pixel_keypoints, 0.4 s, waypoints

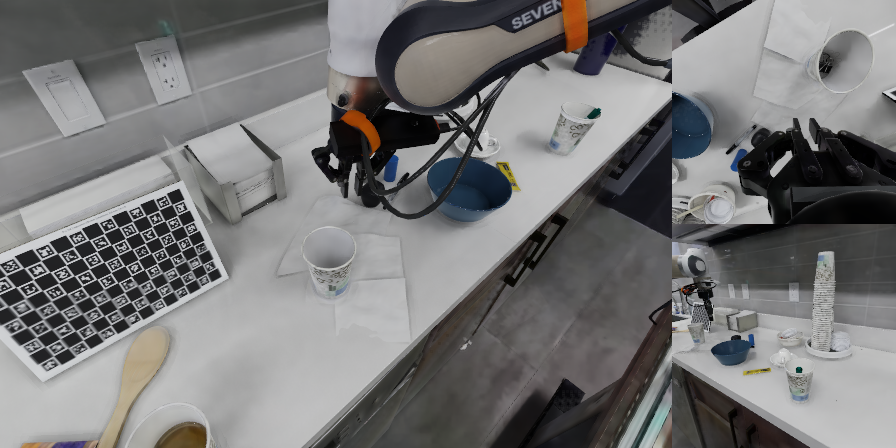R 26 -62 610, -3 67 74, -96 19 -21, 21. Camera 556, 1 -68 -73

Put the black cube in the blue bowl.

R541325641545404626526416613
